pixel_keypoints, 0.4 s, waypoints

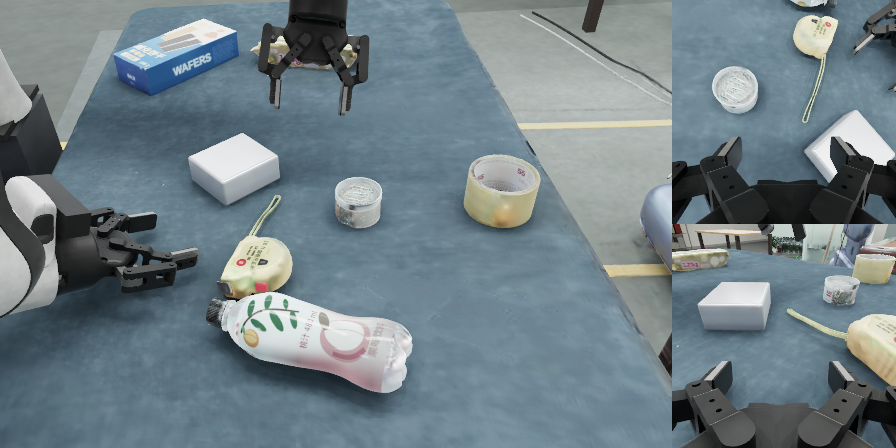R -201 17 726, 66 -15 74, 70 46 -54, 85. L -35 -156 786, -10 98 18, -99 -7 -15, 78. Camera 506, 0 -76 -65

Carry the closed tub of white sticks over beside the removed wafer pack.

R238547497310491500361554497 L536243420487383472566397430
